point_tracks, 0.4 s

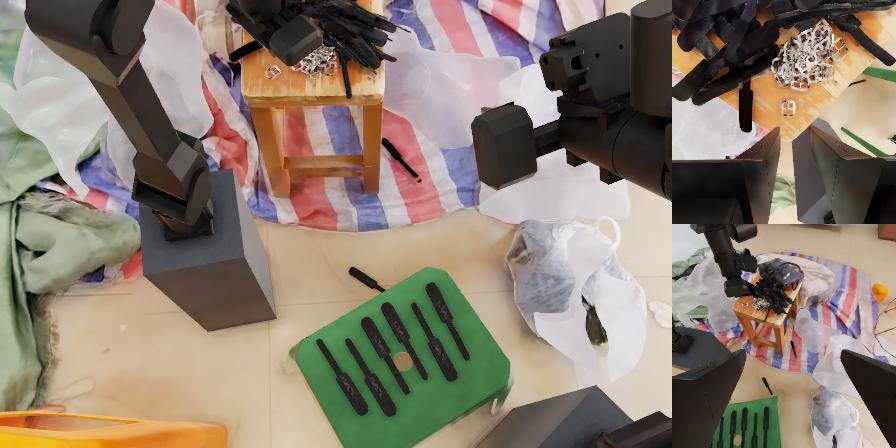R 185 -116 539, -27 -41 87, 93 -35 12, 86. L -99 -260 828, 2 38 93, 67 69 -29, 26. Camera 742, -2 -37 -93
0: (622.4, 136.2, 0.435)
1: (482.0, 119.2, 0.533)
2: (581.5, 82.4, 0.545)
10: (255.9, -18.8, 0.717)
11: (277.9, 54.3, 0.822)
12: (258.1, 35.6, 0.835)

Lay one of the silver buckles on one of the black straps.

0: (705.7, 116.3, 0.440)
1: (569.3, 85.8, 0.544)
2: (677.9, 73.4, 0.547)
10: (255.8, -18.8, 0.717)
11: (278.1, 54.6, 0.822)
12: (257.9, 35.5, 0.835)
